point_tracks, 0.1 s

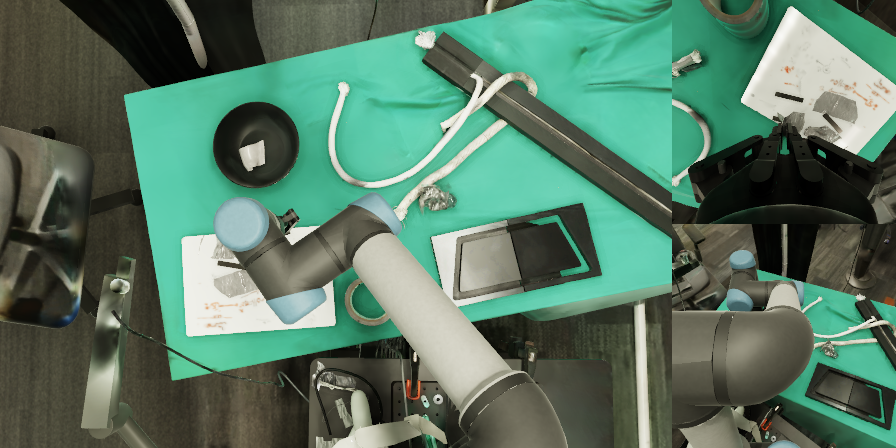R -115 25 1144, 6 9 99, -81 58 0, 6. Camera 1218, -1 -10 -99
0: (261.8, 232.4, 1.025)
1: (279.3, 233.5, 1.144)
2: (268.0, 241.6, 1.144)

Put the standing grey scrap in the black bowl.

0: (255.4, 190.0, 1.010)
1: (272.3, 195.8, 1.129)
2: (263.8, 203.0, 1.129)
